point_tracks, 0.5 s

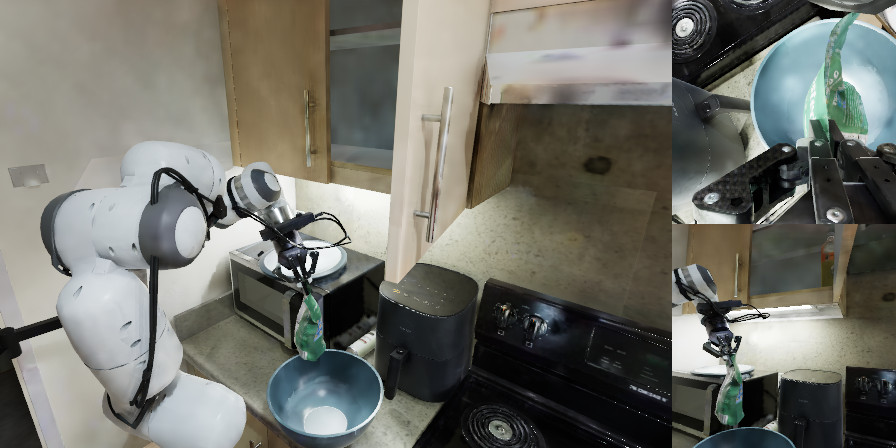R -72 167 951, 40 91 -7, -89 38 -24, 6. Camera 836, 0 -94 -33
0: (288.9, 246.5, 0.960)
1: (312.2, 287.6, 0.954)
2: (302.8, 291.9, 0.948)

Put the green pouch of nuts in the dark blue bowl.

0: (316.0, 294.5, 0.966)
1: (329.4, 341.2, 0.939)
2: (321.8, 342.8, 0.941)
